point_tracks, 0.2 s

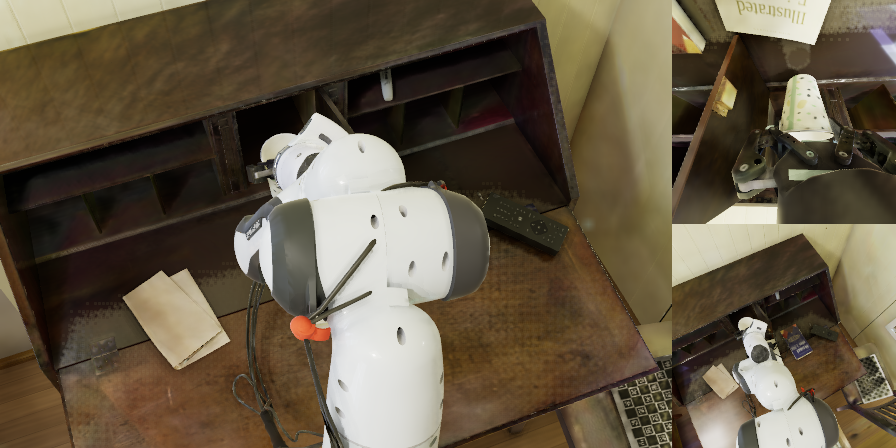R -89 -110 1368, -20 -15 97, -96 24 -16, 84. Camera 1198, -1 -56 -83
0: (296.3, 167.6, 1.252)
1: (314.1, 155.4, 1.377)
2: (257.2, 168.4, 1.360)

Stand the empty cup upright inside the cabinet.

0: (289.8, 152.3, 1.291)
1: (307.9, 141.0, 1.415)
2: (252.9, 154.1, 1.399)
